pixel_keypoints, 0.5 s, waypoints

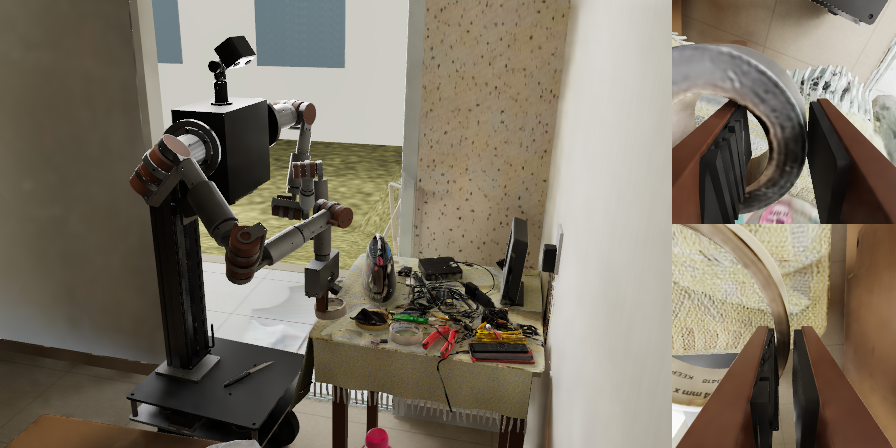R -38 230 1690, -1 94 34, -36 31 -88, 7. L -38 95 2057, 6 98 18, -6 -18 98, 24. Camera 876, 0 -94 -34

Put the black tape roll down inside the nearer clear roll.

R486564500487620498486624502 L493527430495579431493582442
